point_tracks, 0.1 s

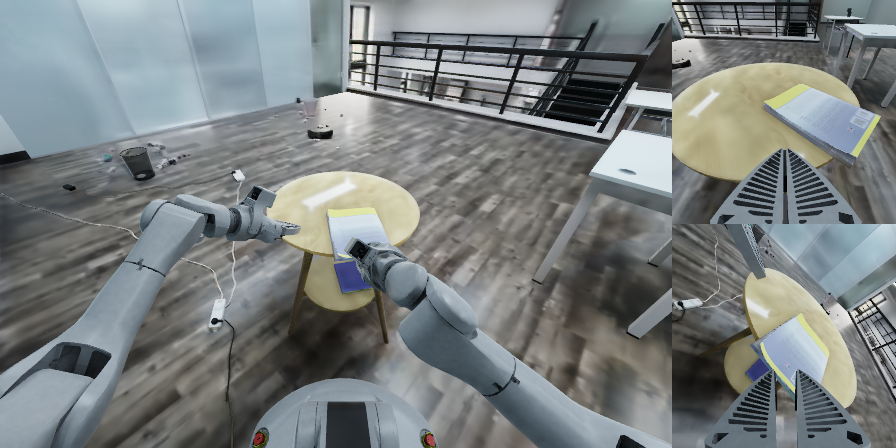R 76 79 741, -16 -8 98, 56 -83 2, 26. L -119 15 823, 51 8 86, 79 36 -50, 0. Base. Camera 584, 0 -81 -59
0: (377.5, 262.7, 0.623)
1: (359.1, 260.0, 0.740)
2: (368.4, 246.1, 0.741)
10: (268.5, 225.7, 0.720)
11: (299.3, 230.0, 0.818)
12: (294.5, 227.6, 0.828)
base: (0.000, 0.000, 0.000)

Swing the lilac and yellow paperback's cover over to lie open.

0: (377.4, 262.8, 0.623)
1: (358.9, 260.2, 0.740)
2: (368.5, 246.0, 0.741)
10: (268.5, 225.8, 0.720)
11: (299.3, 230.1, 0.818)
12: (294.5, 227.6, 0.828)
base: (0.002, 0.001, 0.000)
